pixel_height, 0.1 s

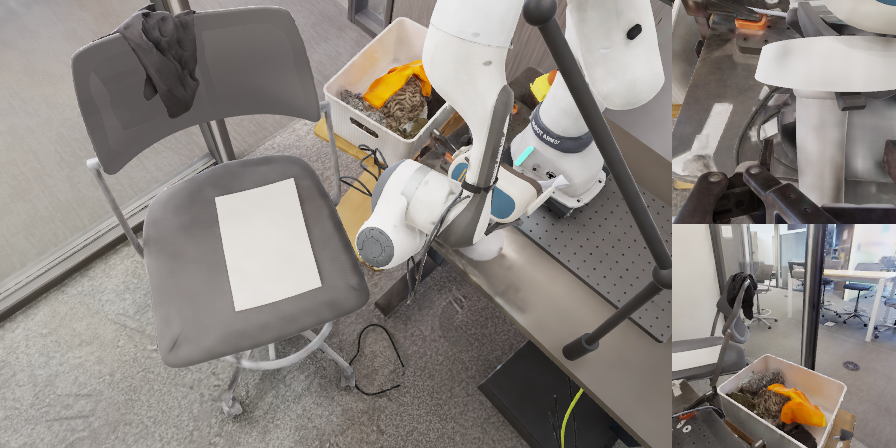R 228 954 506, 48 69 54, 76 -2 -65, 79. Camera 1218, 0 89 45, 100 0 0

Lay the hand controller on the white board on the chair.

R439213255500499502499
